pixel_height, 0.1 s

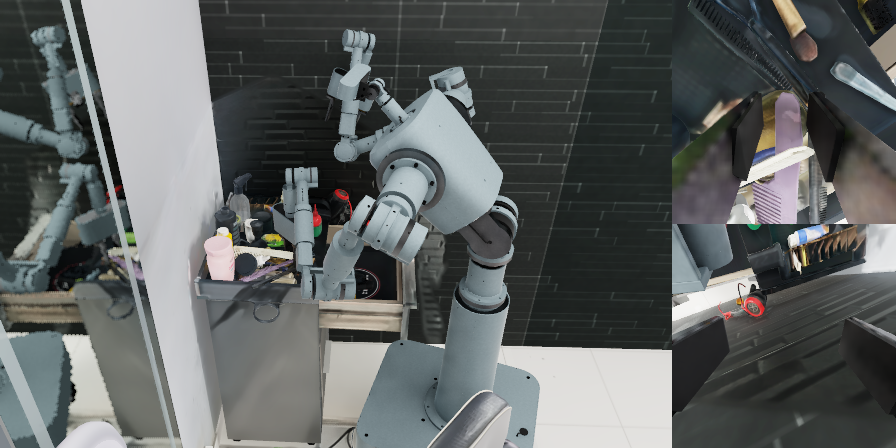R 15 879 1902, -29 95 12, -89 -32 32, 88. L -136 1180 1522, 0 100 1, 64 0 -77, 35. Camera 1233, 0 56 83, 100 0 0

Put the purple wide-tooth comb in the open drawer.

R340123354500500500499 L293261050500500500493
